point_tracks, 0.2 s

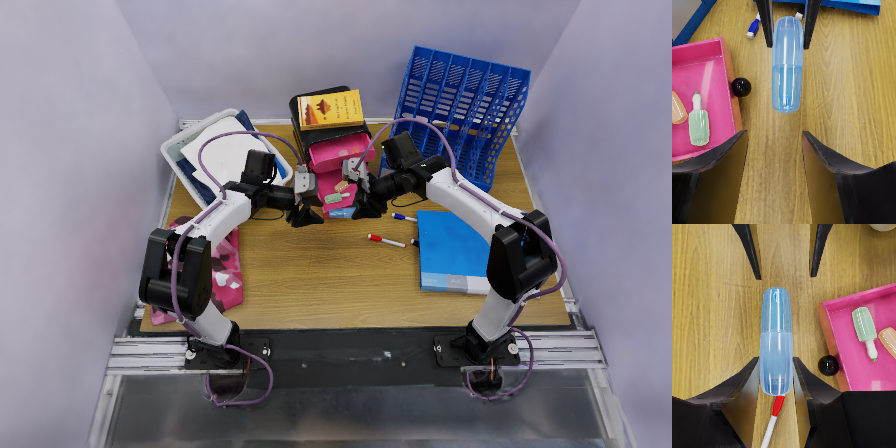R 46 -35 926, -81 31 50, -4 -87 48, 26. L -40 -32 941, 92 12 36, 6 88 -46, 44. Camera 953, 0 -48 -87
0: (397.1, 193.5, 0.867)
1: (354.9, 218.1, 0.915)
2: (353.8, 202.5, 0.937)
10: (273.8, 204.7, 0.897)
11: (320.8, 222.5, 0.926)
12: (319.7, 200.7, 0.955)

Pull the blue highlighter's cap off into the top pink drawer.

0: (396.9, 193.6, 0.868)
1: (354.5, 213.7, 0.923)
2: (354.0, 206.9, 0.933)
10: (274.5, 204.1, 0.892)
11: (321.9, 222.8, 0.915)
12: (321.4, 200.8, 0.947)
